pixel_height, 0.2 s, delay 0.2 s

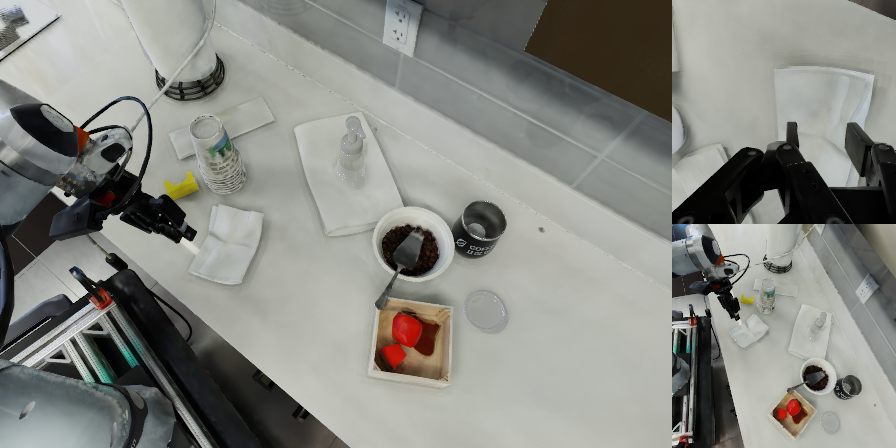R -276 714 330, 58 79 -22, -77 61 16, 36. Camera 820, 0 90 44, 100 0 0

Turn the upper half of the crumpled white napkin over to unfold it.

R178234077500501496499
